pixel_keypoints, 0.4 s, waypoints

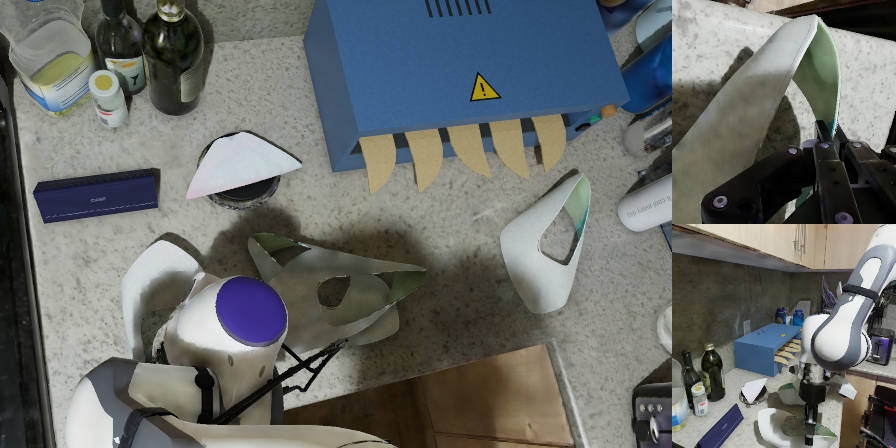R -245 207 822, -49 38 78, -77 22 -60, 5. Camera 953, 22 -27 -94

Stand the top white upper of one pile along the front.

R341709518324731515310740520
